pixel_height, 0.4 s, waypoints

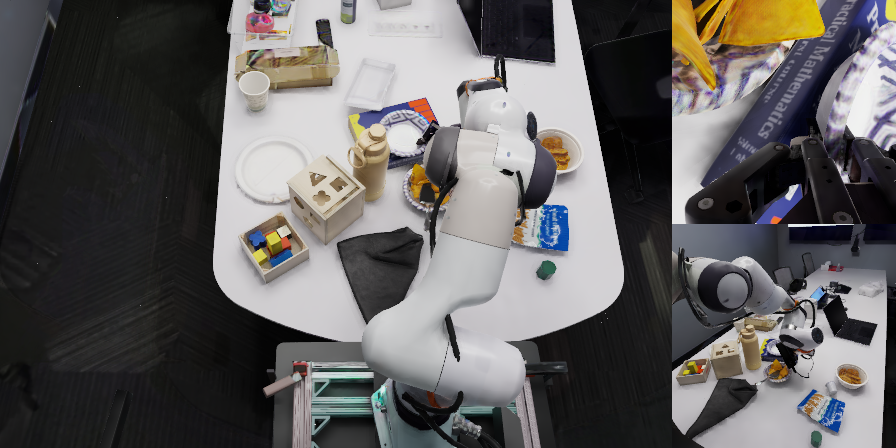R 249 1316 940, -63 70 34, -64 -71 29, 15. Camera 1378, 1 89 46, 100 -1 0

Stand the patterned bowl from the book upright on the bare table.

R422144059499500500500
